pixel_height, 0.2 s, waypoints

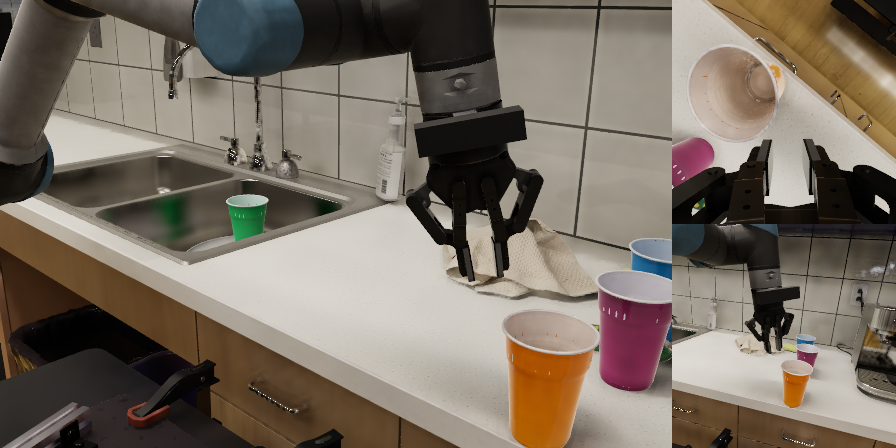R 146 252 657, 19 98 -1, -98 19 8, 22. Camera 429, 0 31 95, 100 0 0

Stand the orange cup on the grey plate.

R507271179500500500501
